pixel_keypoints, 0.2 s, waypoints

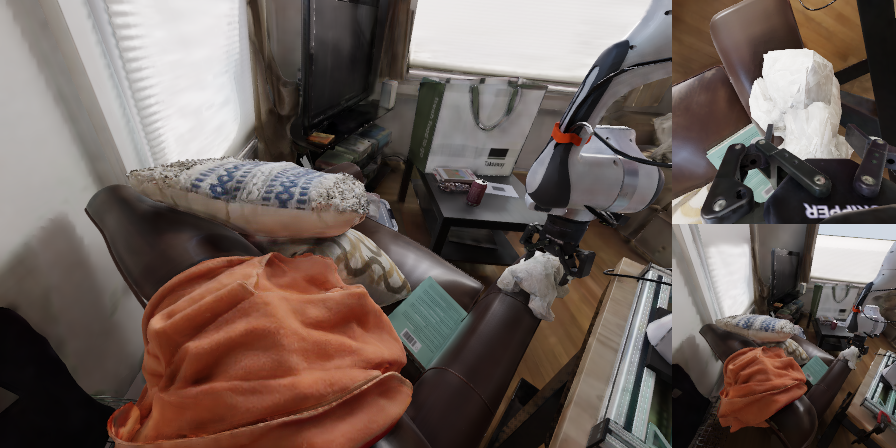R 504 120 718, 2 86 51, 35 47 -81, 89. Camera 717, 7 -81 -58

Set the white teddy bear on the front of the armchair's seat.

R723511500685555500726595500
